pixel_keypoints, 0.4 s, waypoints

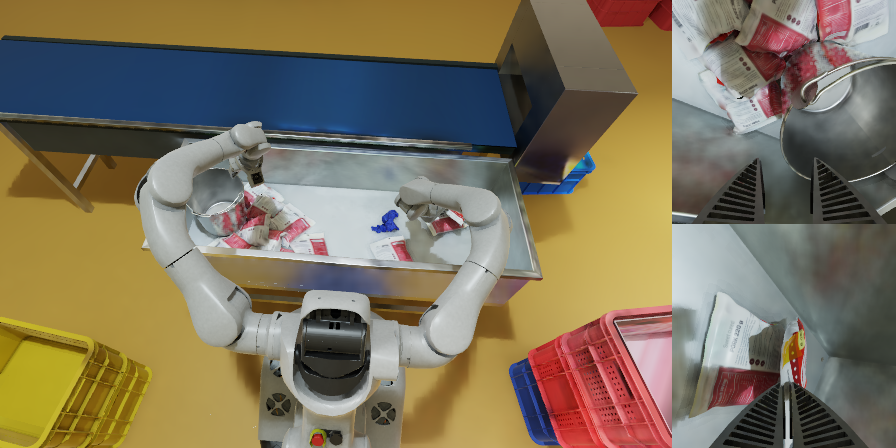R 423 -54 1406, 57 3 82, 59 -71 -39, 5. L -347 -186 1311, -37 14 92, -85 34 -39, 48. Camera 1285, 1 -53 -85

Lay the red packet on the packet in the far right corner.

R589490521598495518601491521 L410410500395429498415419502
